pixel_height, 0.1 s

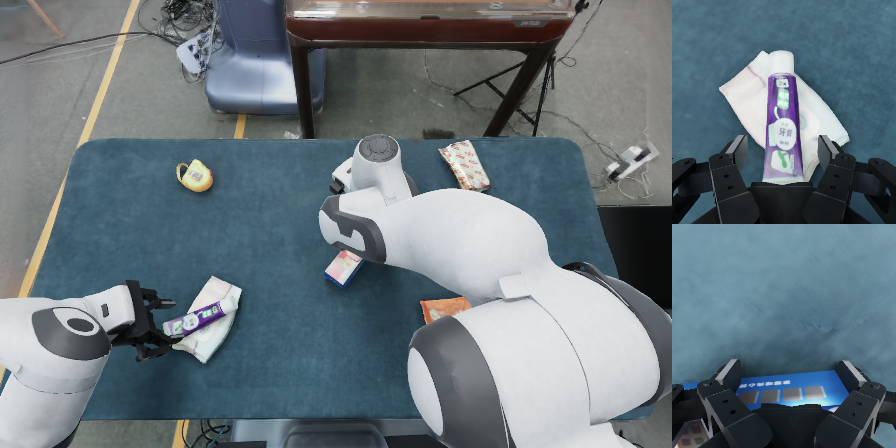R 76 862 368, 0 100 0, 70 0 71, 85. L -332 773 108, 39 91 17, 40 0 -92, 62. Camera 874, 0 92 39, 100 0 0

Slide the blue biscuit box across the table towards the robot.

R365235012500498500499 L172321101500500500497
